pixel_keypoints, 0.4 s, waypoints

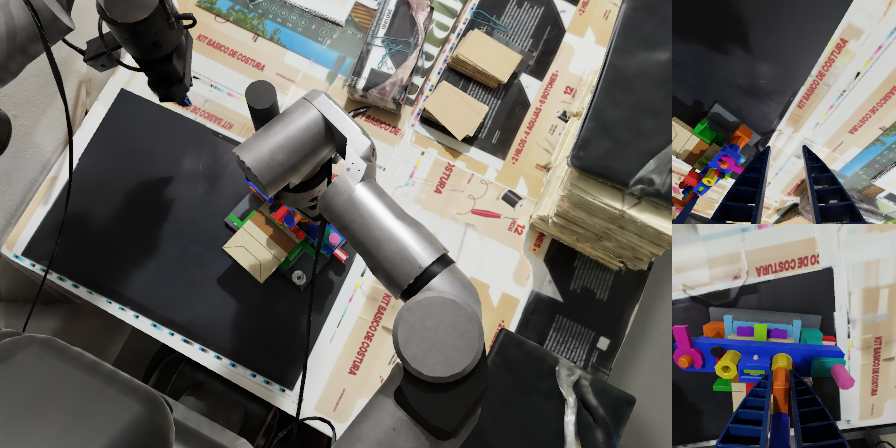R -54 -23 851, -1 22 98, 81 57 -12, 17. L -240 -217 850, 6 28 96, -6 -96 28, 32. Camera 971, 0 -22 -98

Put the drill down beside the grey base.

R458432381457462397469476399 L327237500355284499354322501
